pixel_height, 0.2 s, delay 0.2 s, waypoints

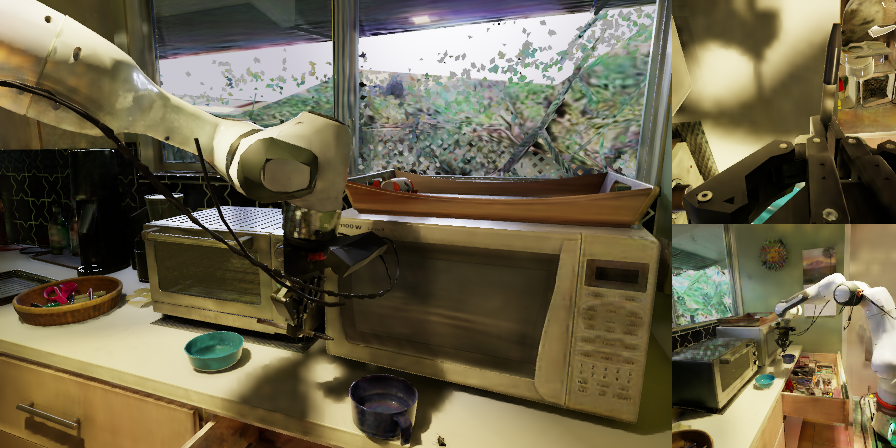R -71 301 662, -16 98 10, -48 1 -88, 7. Camera 438, 0 19 98, 100 1 0

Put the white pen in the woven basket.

R265326137501496498494
